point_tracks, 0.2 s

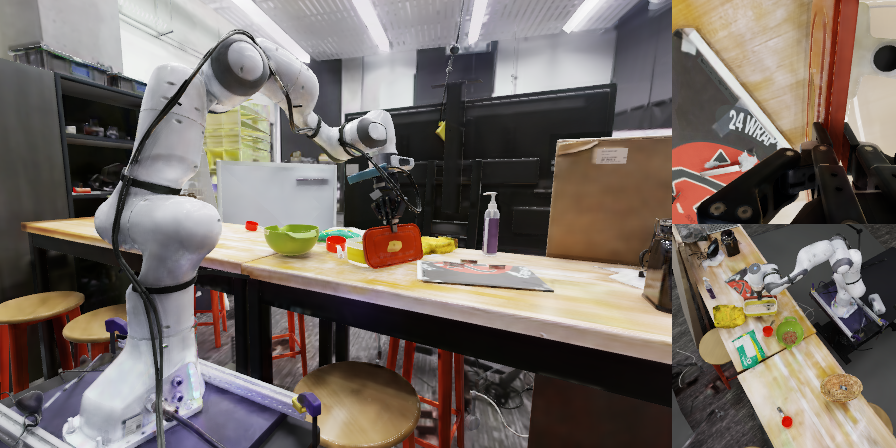R 166 13 978, 11 99 -4, -58 10 81, 13. Camera 239, 1 -99 -13
0: (386.8, 188.5, 0.982)
1: (395.7, 227.8, 0.964)
2: (387.7, 228.8, 0.991)

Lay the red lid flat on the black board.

0: (393.4, 178.5, 0.961)
1: (400.2, 218.9, 0.952)
2: (395.2, 219.5, 0.968)
